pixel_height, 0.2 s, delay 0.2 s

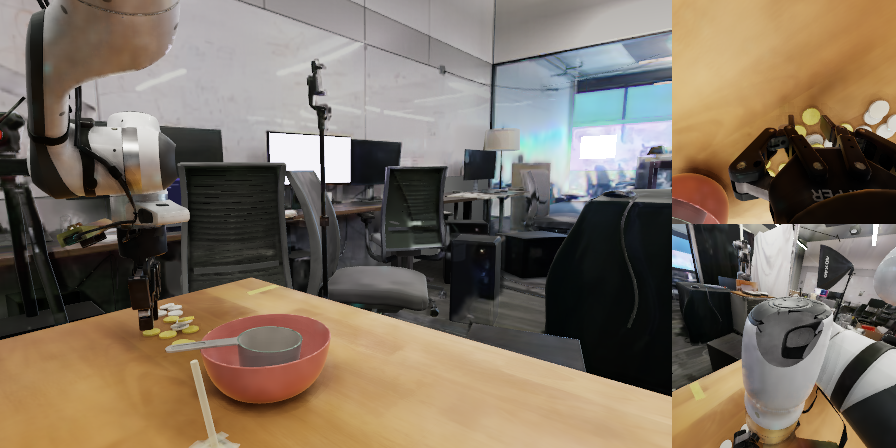R -332 254 669, 0 100 -3, -26 3 96, 39. Camera 285, 0 14 99, 100 2 0

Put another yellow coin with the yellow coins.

R151322021503502501499
